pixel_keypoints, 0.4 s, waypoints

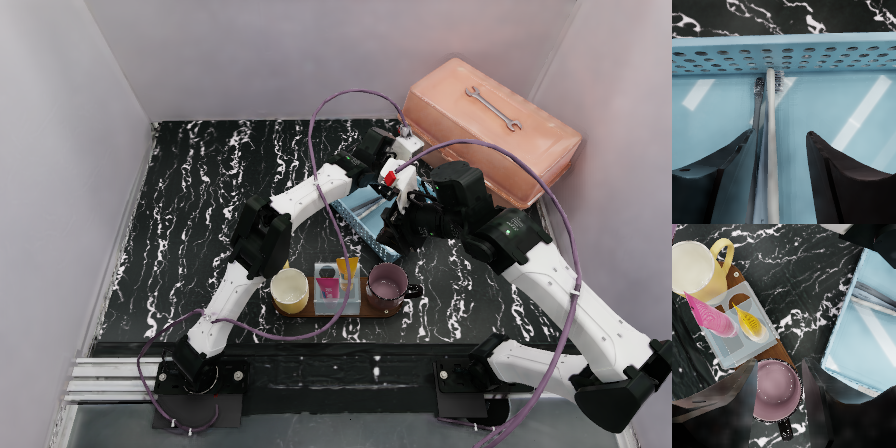R 93 11 773, -73 -6 69, 49 -74 46, 33. L 148 -100 1061, 62 -4 79, 59 69 -43, 37. Camera 943, 0 -51 -86

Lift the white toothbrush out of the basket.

R610516495544515493561482495 L532443509563455511551437507
